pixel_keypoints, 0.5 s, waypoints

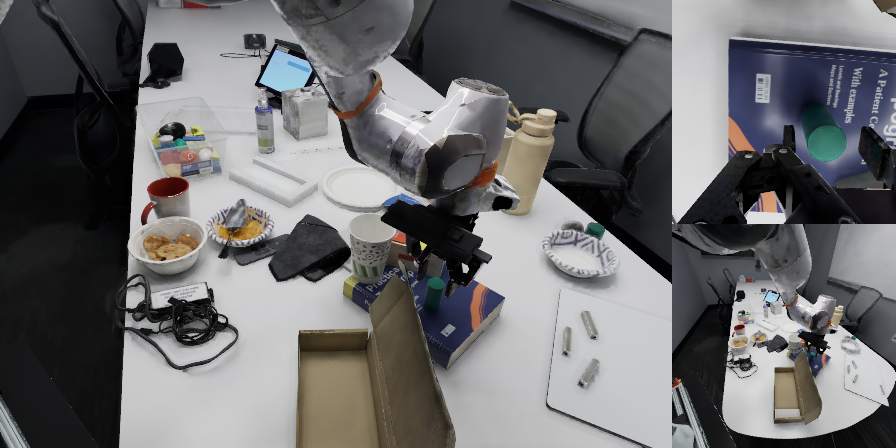R 171 101 772, -4 81 58, -74 -42 53, 53. Camera 632, 4 -81 -59

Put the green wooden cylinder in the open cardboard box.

R611522524616618523581588521
